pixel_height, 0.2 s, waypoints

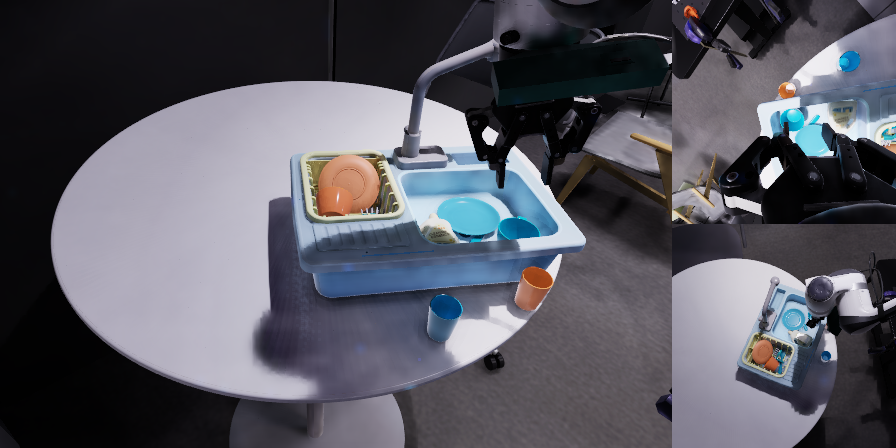R 238 311 460, 19 98 -3, -98 19 9, 50. Camera 502, 2 65 76, 100 -3 0

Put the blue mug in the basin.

R527176194501500501499
